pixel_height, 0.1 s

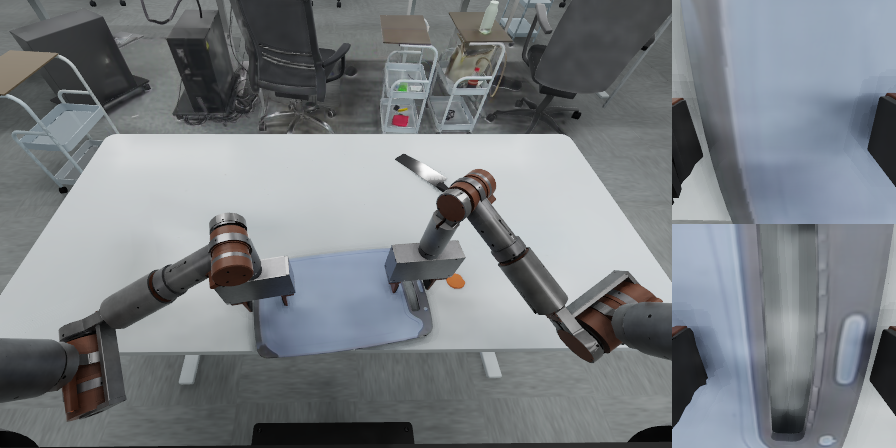R 183 689 345, -6 100 -1, 99 6 13, 72. L -149 686 299, 5 100 1, 99 -5 16, 72. Base. Head 0 53. Camera 721, 1 80 60, 100 -1 0

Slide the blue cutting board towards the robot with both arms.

R412300033500506500499 L264310036500506500499 B500500500 E500499
